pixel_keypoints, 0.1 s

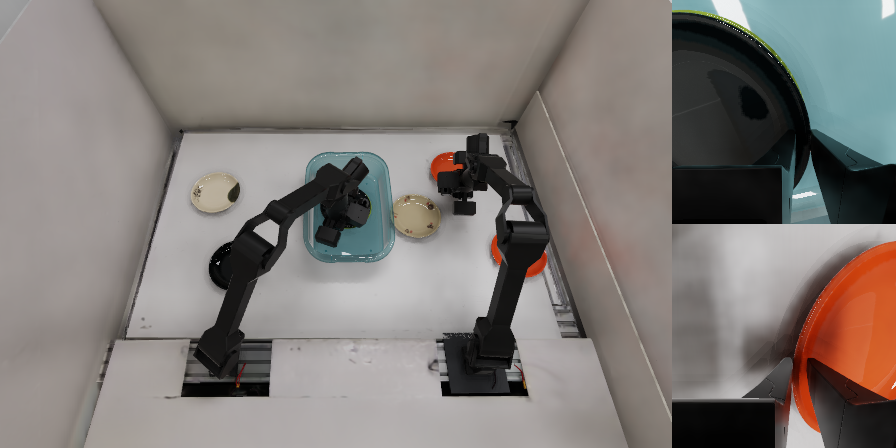R 374 -109 1126, 2 11 99, 5 -99 11, 8. L 6 -2 1047, 4 40 91, -35 86 -37, 8. Camera 948, 0 -49 -87

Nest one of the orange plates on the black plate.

R634434500620452501620443500 L500472502499509499504491504
